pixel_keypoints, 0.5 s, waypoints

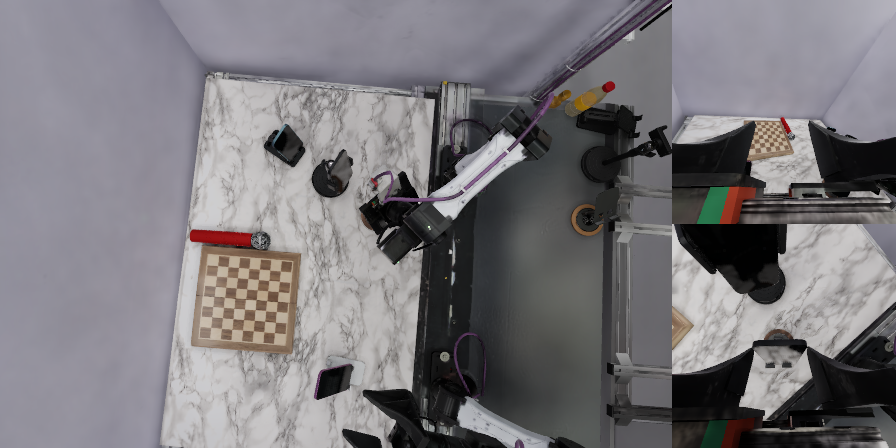R 118 -55 917, -46 -46 76, 75 -66 5, 87. L 42 339 608, -91 -33 -25, 38 -89 -25, 87. Camera 1054, 0 -8 -100

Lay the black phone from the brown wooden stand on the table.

R573500500538477502552460498 L582809500
